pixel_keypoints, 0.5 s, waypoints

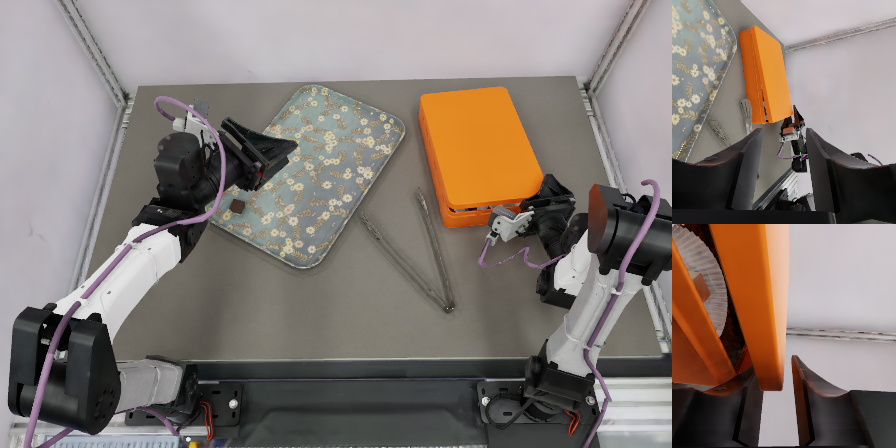R 418 -78 1023, -19 -78 60, 0 -61 -79, 26. L -88 -122 861, 62 -58 53, 34 -41 -85, 44. Camera 951, -4 -49 -87

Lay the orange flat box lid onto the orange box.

R738526472708476487716446487 L397451500453376497443408502
